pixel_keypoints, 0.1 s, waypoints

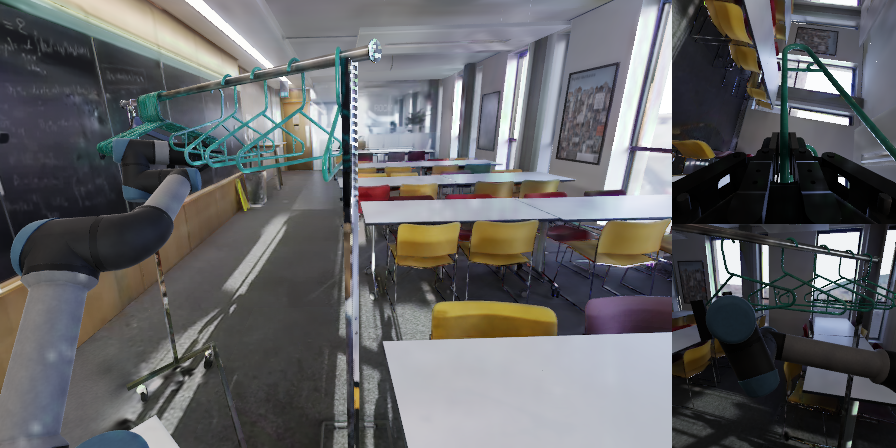R -414 -236 1148, 85 -4 53, 1 -99 -10, 9. Camera 723, -3 -96 -28

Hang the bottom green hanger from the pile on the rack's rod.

R344386493382394492382385493
